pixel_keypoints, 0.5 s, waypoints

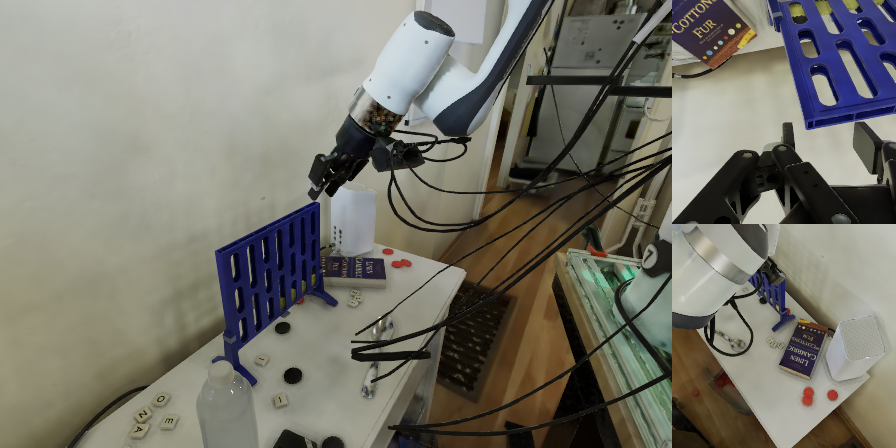R -27 -64 691, -49 66 57, -62 19 -76, 49. Camera 503, 1 -91 -42

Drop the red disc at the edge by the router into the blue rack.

R573405606561480573532470613
